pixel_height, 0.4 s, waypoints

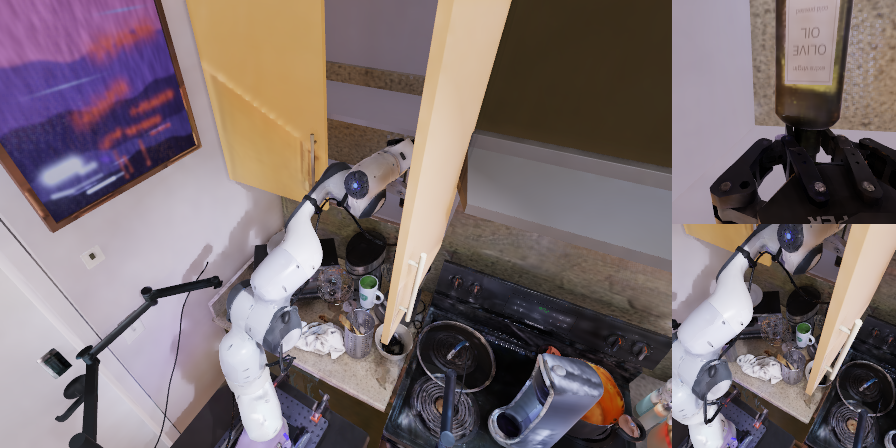R 258 499 945, 62 10 78, -79 -1 62, 29. Camera 1354, 0 66 75, 100 0 0

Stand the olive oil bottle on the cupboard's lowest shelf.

R430150835500503499472
